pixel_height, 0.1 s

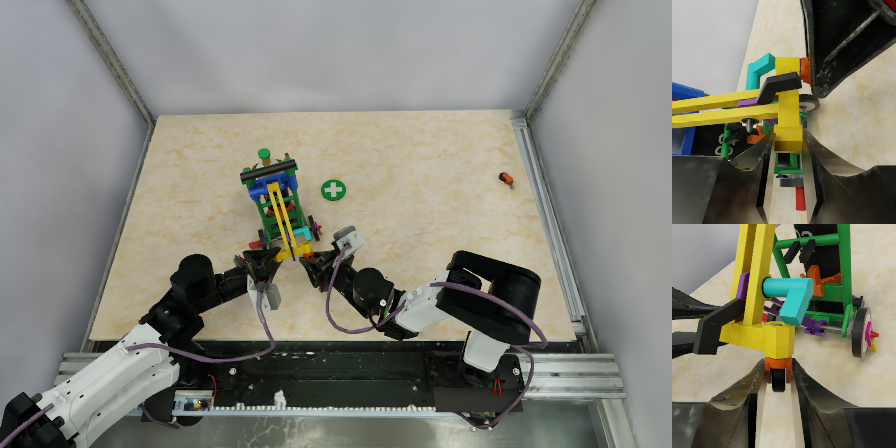R -93 814 379, -69 2 73, 69 32 65, 18. L -154 791 371, 84 20 51, 19 77 -61, 21. Camera 946, -3 87 49, 100 4 0

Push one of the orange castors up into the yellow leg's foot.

R309258132500499502485 L280258155499504501487
